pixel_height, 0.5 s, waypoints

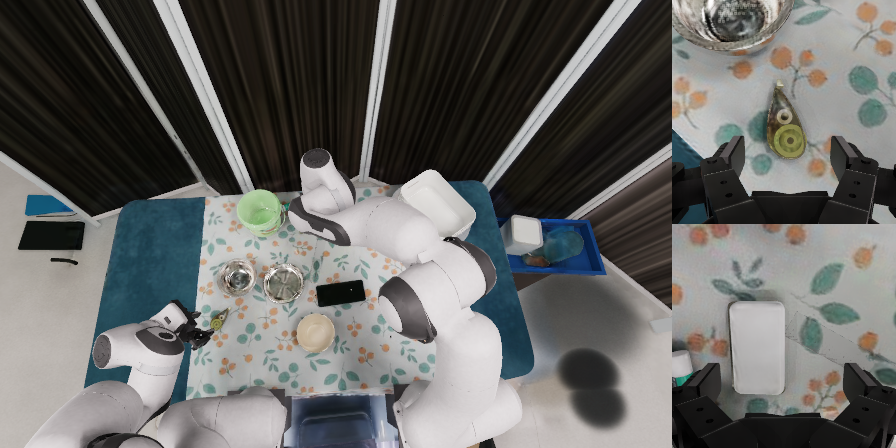R -55 1070 517, -3 100 0, 32 1 -95, 85. L -394 1095 164, 31 90 31, 70 0 -71, 60. Camera 1187, 0 91 41, 100 0 0

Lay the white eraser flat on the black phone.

R313213085500499497500 L204324083499499501500
